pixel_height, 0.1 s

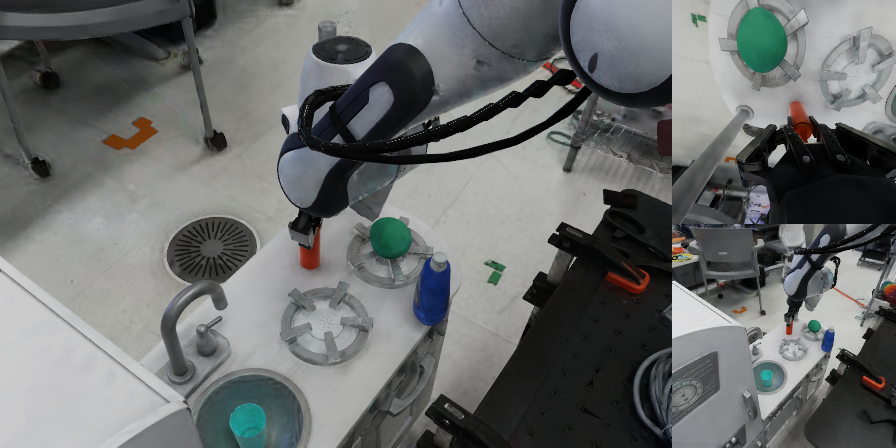R -39 743 661, -13 99 5, -34 0 -94, 33. Camera 814, 0 74 68, 100 0 0

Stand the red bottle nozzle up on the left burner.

R312223118499490499467
